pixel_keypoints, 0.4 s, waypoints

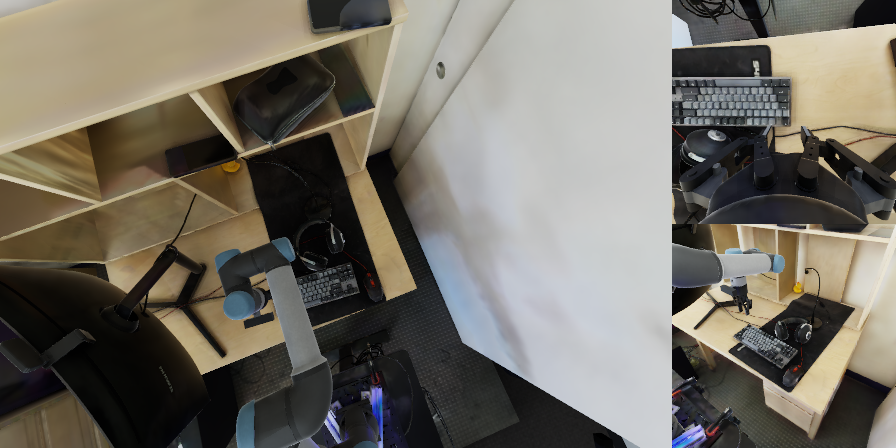R -261 268 1005, 1 16 99, -96 28 -4, 45. Camera 1178, 0 -16 -99

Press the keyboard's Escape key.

R420615481443603484416615483
